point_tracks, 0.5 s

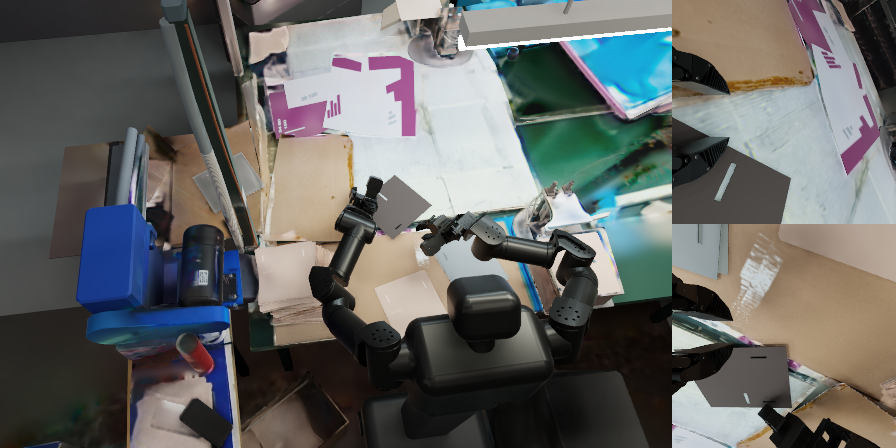R 304 29 1853, -37 10 92, -57 -81 -14, 26. L 100 -117 1984, 0 -40 92, 94 30 13, 50. Camera 1715, 0 -48 -88
0: (441.9, 229.2, 1.742)
1: (426.5, 237.6, 1.856)
2: (419.3, 226.9, 1.850)
10: (364.0, 204.7, 1.874)
11: (371.3, 195.8, 1.988)
12: (353.8, 190.0, 1.979)

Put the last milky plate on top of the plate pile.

0: (421.6, 218.7, 1.803)
1: (411.9, 231.1, 1.916)
2: (403.1, 221.8, 1.914)
10: (363.6, 206.8, 1.880)
11: (370.8, 198.3, 1.995)
12: (353.3, 192.5, 1.986)
